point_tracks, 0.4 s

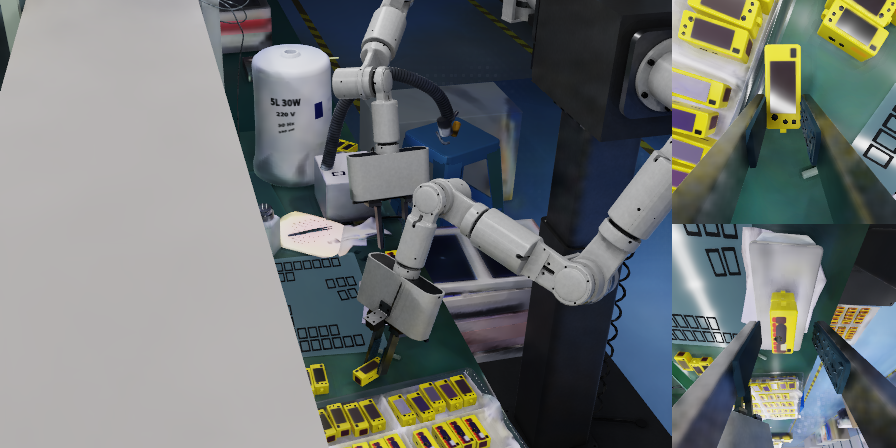R 115 32 1743, 8 97 24, 97 -13 22, 42. L 73 248 1546, -26 91 32, -64 -41 65, 24. Camera 1064, 0 -86 -52
0: (389.5, 181.5, 1.714)
1: (378.6, 242.2, 1.736)
2: (407.9, 238.0, 1.750)
10: (396.1, 303.6, 1.507)
11: (368.9, 356.8, 1.560)
12: (385.5, 369.5, 1.532)

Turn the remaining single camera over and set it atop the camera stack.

0: (374.2, 132.2, 1.704)
1: (369.9, 193.4, 1.680)
2: (396.7, 191.2, 1.710)
10: (404.6, 265.3, 1.444)
11: (371.0, 303.4, 1.525)
12: (378.6, 311.7, 1.519)
